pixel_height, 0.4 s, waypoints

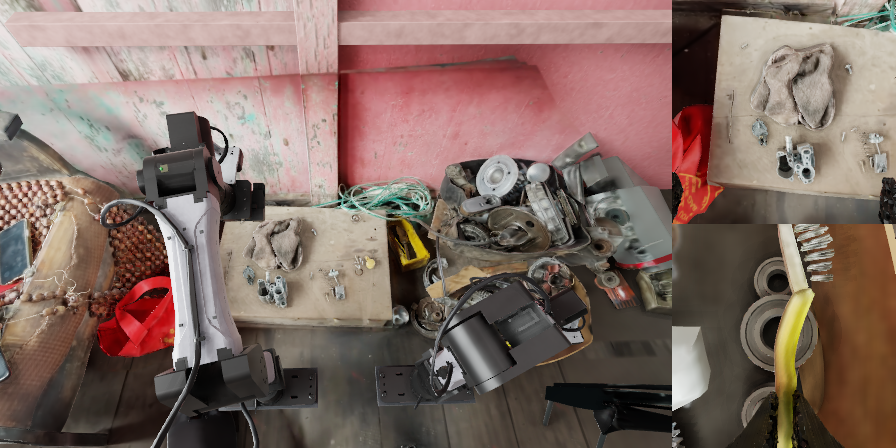R 468 839 203, 44 90 5, 8 1 -100, 9. L -188 543 376, 0 90 44, 100 -1 2, 93. Camera 872, 1 85 53, 100 -1 0

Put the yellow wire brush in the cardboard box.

R534337017500498503491 L234208328500500500501
